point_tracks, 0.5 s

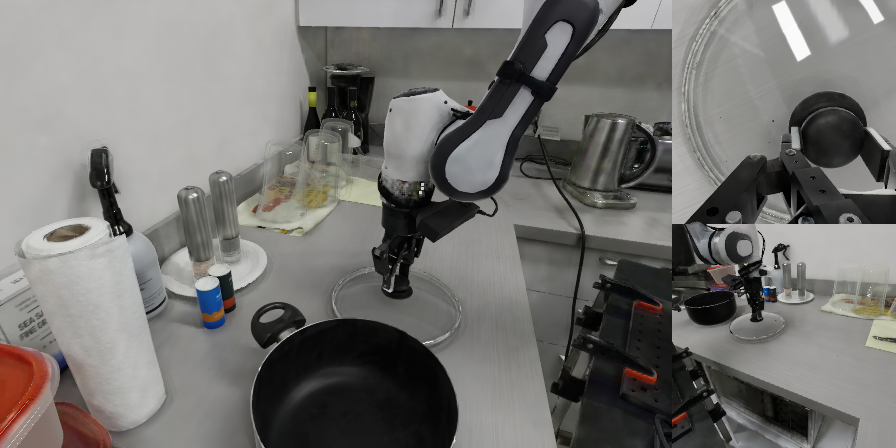R 114 107 707, -1 90 44, -71 30 -63, 46. Camera 486, 1 -88 -47
0: (401.9, 223.7, 0.654)
1: (406.4, 273.7, 0.728)
2: (385.3, 287.6, 0.686)

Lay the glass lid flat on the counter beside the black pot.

0: (401.7, 228.3, 0.657)
1: (399.7, 280.8, 0.721)
2: (391.6, 286.3, 0.705)
